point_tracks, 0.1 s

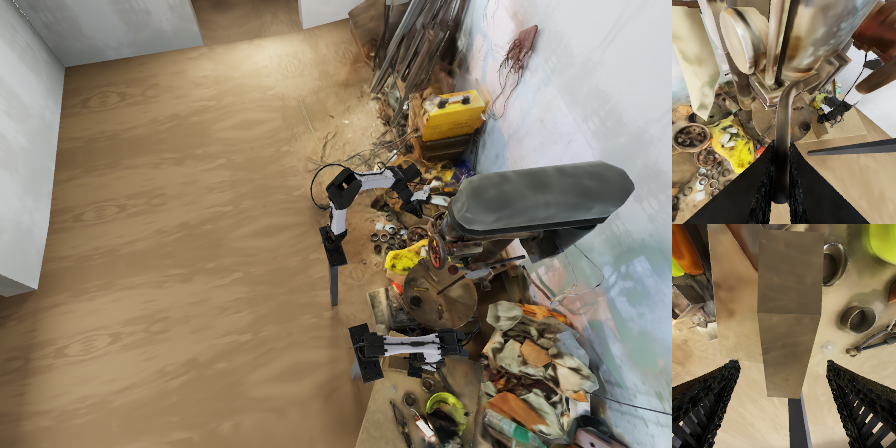R 370 674 1603, 0 50 87, -15 86 -50, 94. L 359 -37 1406, 61 75 27, -50 62 -61, 14. Camera 1599, 0 -50 -87
0: (417.8, 359.5, 1.499)
1: (412.8, 350.9, 1.631)
2: (412.0, 375.8, 1.575)
10: (404.8, 193.4, 1.375)
11: (419.0, 217.7, 1.396)
12: (421.7, 212.9, 1.417)

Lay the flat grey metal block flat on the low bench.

0: (417.8, 359.5, 1.499)
1: (412.8, 350.8, 1.631)
2: (412.0, 375.8, 1.575)
10: (404.9, 191.4, 1.364)
11: (420.5, 215.1, 1.383)
12: (422.9, 211.3, 1.398)
